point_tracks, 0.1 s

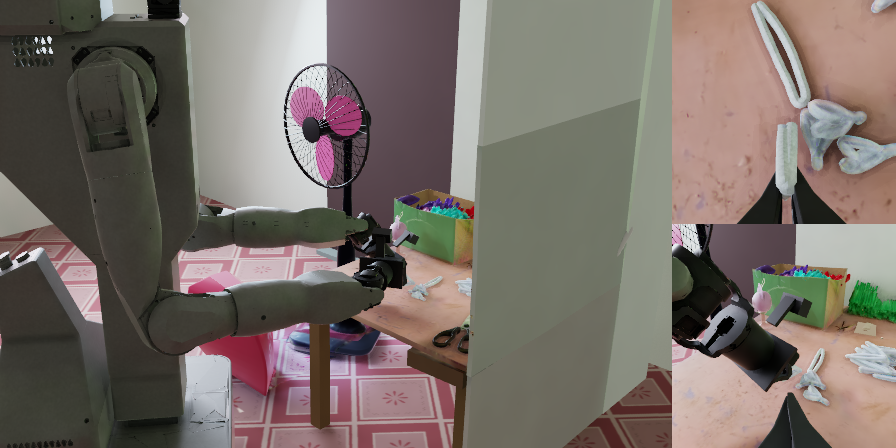R 127 90 1855, 28 -24 93, 96 10 -27, 0. L 176 153 2065, 53 68 51, 44 30 -85, 6. Base. Camera 879, 0 -94 -34
0: (377.6, 277.2, 1.744)
1: (385.2, 261.3, 1.858)
2: (393.3, 262.3, 1.852)
10: (379.4, 251.9, 2.003)
11: (404.5, 283.2, 2.054)
12: (399.6, 279.8, 2.075)
base: (0.000, 0.000, 0.000)

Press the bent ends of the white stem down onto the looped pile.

0: (377.6, 277.2, 1.744)
1: (385.2, 261.4, 1.858)
2: (393.4, 262.3, 1.852)
10: (379.2, 254.7, 2.004)
11: (403.8, 285.9, 2.056)
12: (400.0, 283.2, 2.073)
